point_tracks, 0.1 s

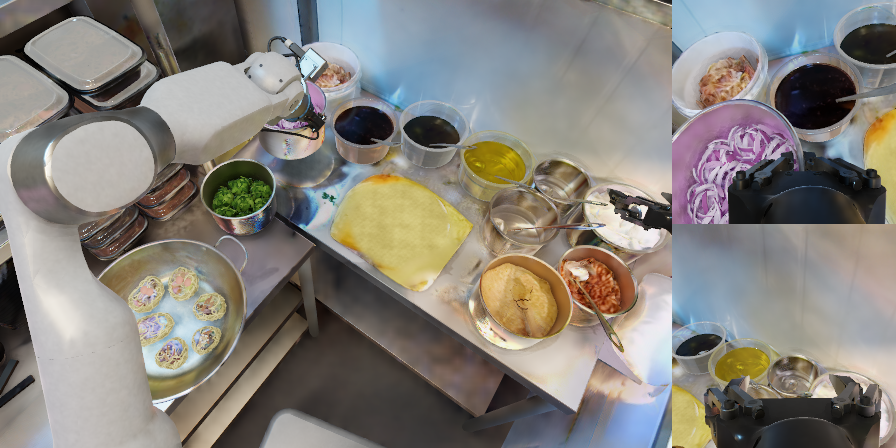R 499 -52 681, 7 -43 90, 100 8 -4, 88. L -40 -233 942, 22 -4 97, 73 67 -14, 9. Camera 881, 0 -51 -86
0: (687.3, 224.0, 0.573)
1: (603.5, 190.3, 0.683)
2: (670.1, 195.4, 0.679)
10: (303.1, 110.4, 0.825)
11: (323.2, 126.5, 0.940)
12: (314.2, 118.6, 0.944)

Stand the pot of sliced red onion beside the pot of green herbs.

10: (299.8, 101.0, 0.819)
11: (319.1, 115.3, 0.935)
12: (312.7, 109.7, 0.937)
